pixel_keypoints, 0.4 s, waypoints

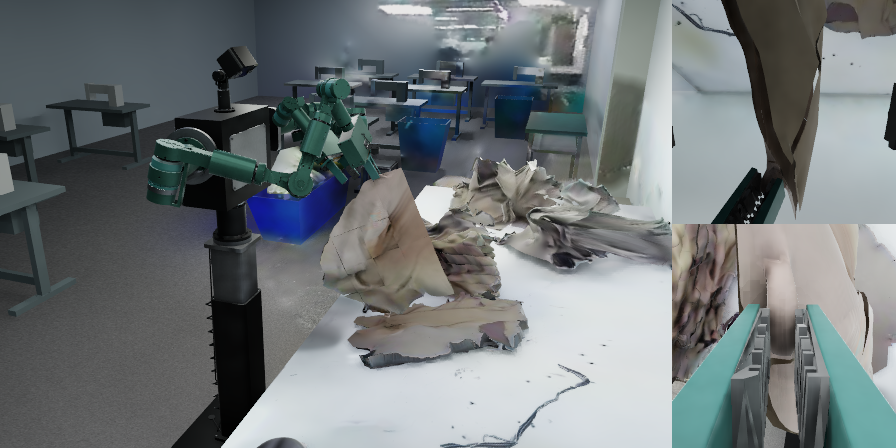R 115 -151 1762, 49 74 46, -19 60 -77, 10. L 39 -146 1820, 62 77 -13, 44 -21 87, 80. Camera 1015, 0 -94 -34

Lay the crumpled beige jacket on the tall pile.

R520377500539422499538428503 L488387499518428499505435499
